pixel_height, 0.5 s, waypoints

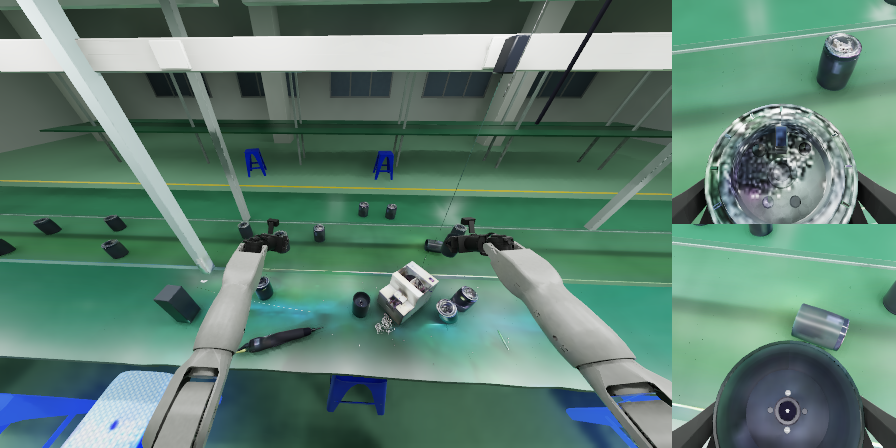R 518 573 602, -11 63 77, 99 1 13, 69. L -262 606 651, 18 56 80, 97 0 -22, 69. Base. Camera 789, 0 62 79, 100 0 0

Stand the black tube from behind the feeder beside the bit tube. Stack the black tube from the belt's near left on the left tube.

R462253239502500500483 L265257187498499500483 B500500500
